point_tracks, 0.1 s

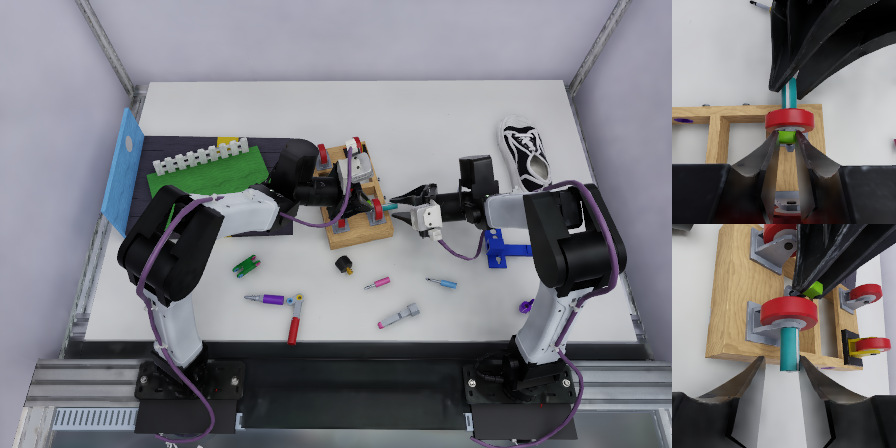R 128 -33 1031, -94 9 32, -18 -95 -26, 28. L 62 -44 1000, 92 -1 39, 21 85 -48, 13. Camera 955, -2 -48 -88
0: (454.6, 202.5, 0.992)
1: (398.2, 219.1, 1.037)
2: (394.9, 197.2, 1.025)
10: (311.4, 202.0, 0.953)
11: (368.5, 209.6, 0.992)
12: (364.6, 195.9, 1.008)

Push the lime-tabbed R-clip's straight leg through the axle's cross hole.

0: (453.1, 201.7, 0.988)
1: (396.5, 218.4, 1.032)
2: (393.1, 196.4, 1.019)
10: (311.4, 202.1, 0.953)
11: (367.6, 206.9, 0.995)
12: (365.3, 198.8, 1.005)
